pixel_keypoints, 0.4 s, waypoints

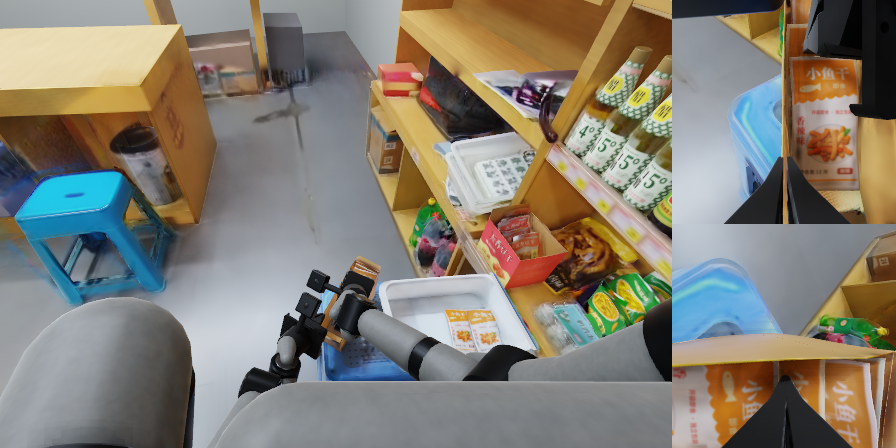R 41 164 843, 1 0 100, 38 -92 0, 0. L -36 227 803, 47 -23 85, 85 38 -37, 2. Base. Camera 805, 0 -70 -72

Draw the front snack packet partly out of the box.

R516617502513607501516597502 L458680499489642500484638497 B500500500
